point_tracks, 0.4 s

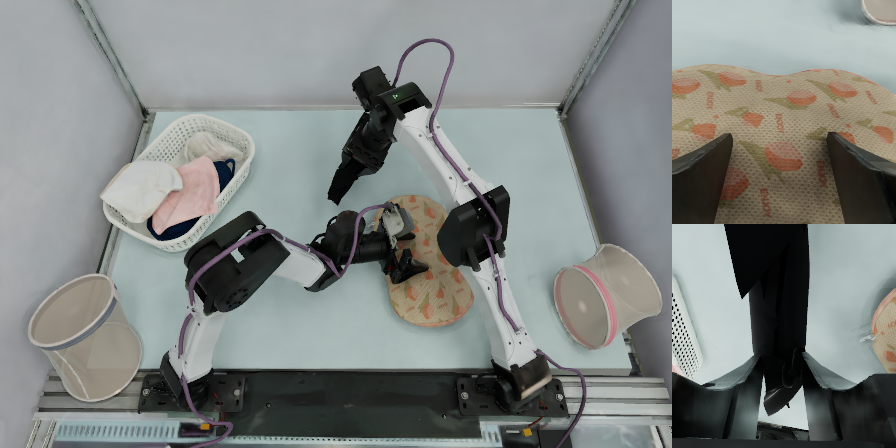R 38 -125 1016, -24 20 95, 86 51 11, 31. L 172 56 997, 96 -11 26, 24 79 -56, 77. Camera 963, -2 -51 -86
0: (370.5, 146.6, 0.903)
1: (343.3, 160.3, 1.014)
2: (363.4, 172.6, 1.019)
10: (363.4, 257.6, 0.967)
11: (424.6, 269.8, 0.970)
12: (409.2, 232.0, 1.025)

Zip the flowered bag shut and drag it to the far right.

0: (355.4, 165.2, 0.976)
1: (337.8, 181.0, 1.088)
2: (345.0, 185.8, 1.090)
10: (362.6, 259.7, 0.972)
11: (423.4, 272.4, 0.976)
12: (407.9, 234.8, 1.032)
